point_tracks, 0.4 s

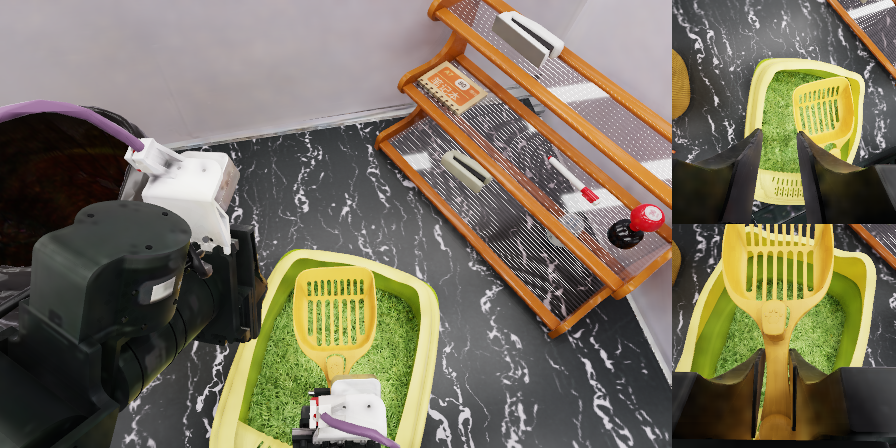R 3 199 500, -2 -64 77, 100 -2 1, 23. L -93 57 431, 27 -33 90, 96 11 -25, 35. Camera 743, -1 -45 -89
0: (341.5, 515.3, 0.408)
1: (319.7, 395.9, 0.500)
2: (356.8, 394.9, 0.500)
10: (169.0, 352.8, 0.323)
11: (268.6, 284.7, 0.425)
12: (219.2, 277.0, 0.438)

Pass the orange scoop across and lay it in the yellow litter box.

0: (341.5, 515.2, 0.408)
1: (329.7, 395.5, 0.500)
2: (346.9, 395.0, 0.500)
10: (253.8, 342.8, 0.381)
11: (315.5, 290.6, 0.490)
12: (271.1, 291.7, 0.501)
